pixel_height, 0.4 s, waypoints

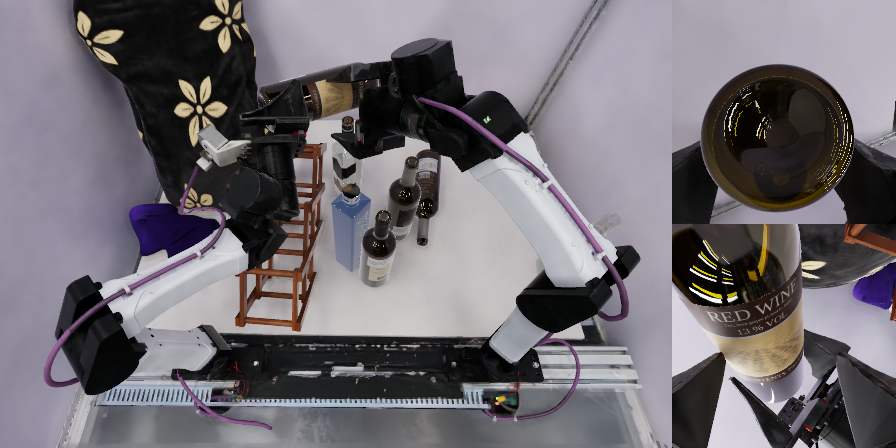R -8 415 456, -53 47 71, 4 84 -53, 84. L -91 408 468, -14 -32 94, 26 -92 -28, 74. Camera 853, -3 87 49, 100 3 0

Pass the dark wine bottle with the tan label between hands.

R339112430498500498501 L289101445500499499460
